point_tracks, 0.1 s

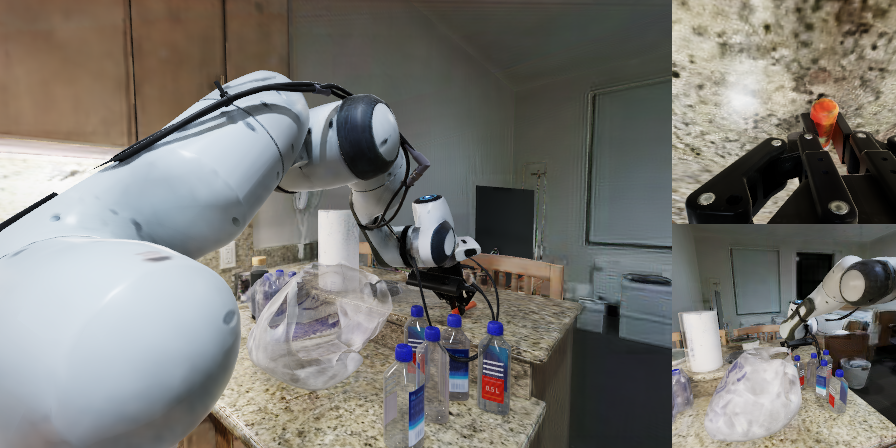R 338 235 901, 35 86 37, -68 -4 73, 18. Camera 435, -1 -100 -7
0: (448.2, 274.2, 0.856)
1: (464.6, 310.5, 0.887)
2: (451.4, 307.3, 0.915)

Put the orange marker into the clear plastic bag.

0: (444.1, 258.7, 0.835)
1: (454.8, 296.8, 0.873)
2: (447.5, 295.4, 0.886)
